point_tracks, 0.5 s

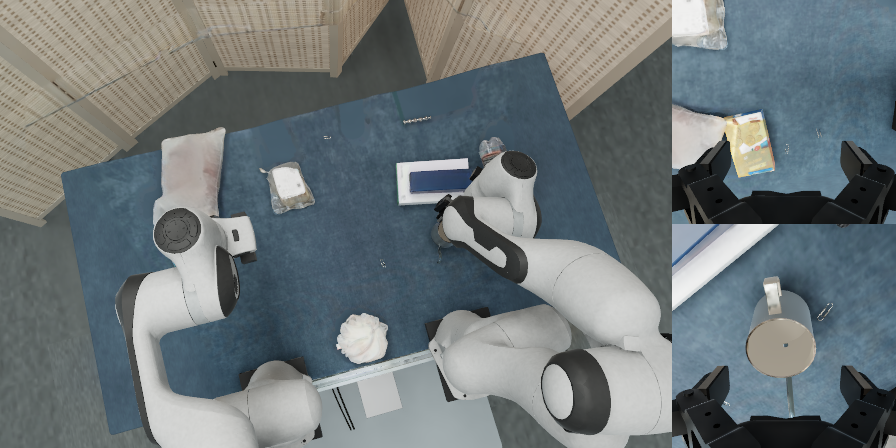R 299 9 1244, -14 37 92, 86 51 -8, 85. L -230 66 1046, 0 17 98, 25 95 -17, 85. Camera 1352, 0 -16 -99
0: (475.5, 208.4, 1.134)
1: (438.1, 217.0, 1.248)
2: (475.1, 238.6, 1.240)
10: (212.0, 248.6, 0.928)
11: (231.3, 280.2, 1.038)
12: (220.5, 231.8, 1.055)

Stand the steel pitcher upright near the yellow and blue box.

0: (474.3, 208.1, 1.142)
1: (437.3, 216.6, 1.256)
2: (474.1, 238.1, 1.248)
